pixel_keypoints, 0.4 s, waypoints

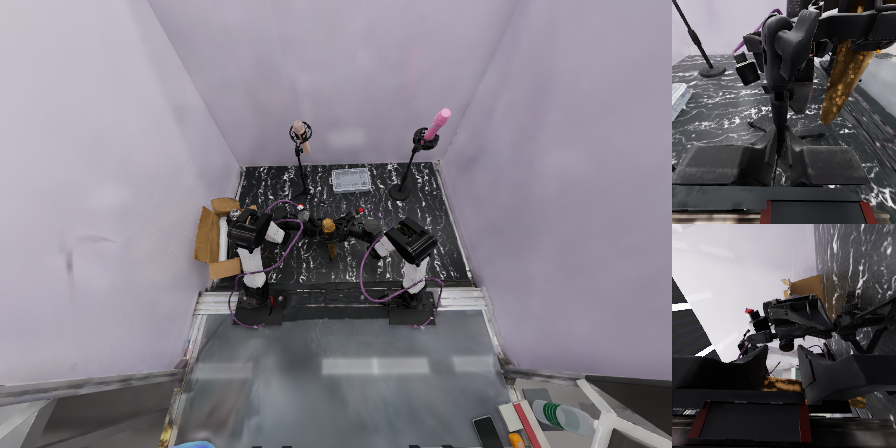R -33 13 942, -91 -36 23, -8 67 74, 50. L -52 30 1001, 99 8 -7, -10 86 -50, 13. Camera 977, -2 -50 -87

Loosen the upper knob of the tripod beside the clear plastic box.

R519522506495494509492517507 L462513508488520512489514507
